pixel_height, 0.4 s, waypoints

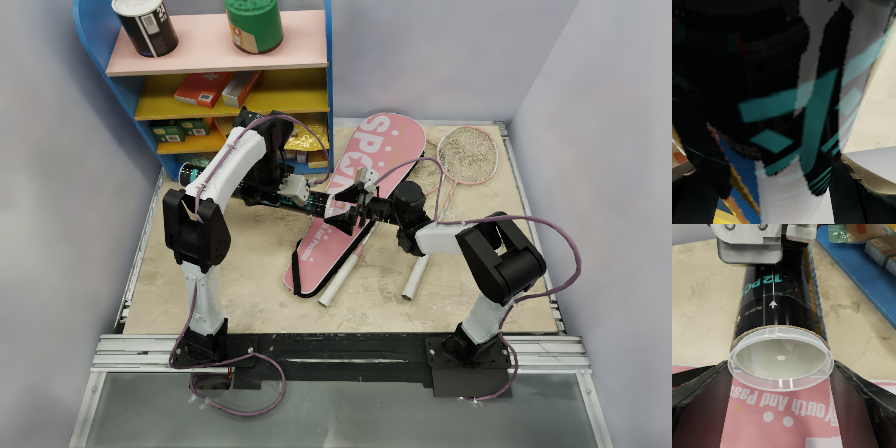R -10 790 487, -96 3 26, 26 2 96, 66. L -207 799 538, -9 100 1, -26 -1 -97, 66. Camera 954, 0 87 49, 100 0 0

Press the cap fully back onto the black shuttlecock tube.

R328206168501500501460 L257193154500500499459
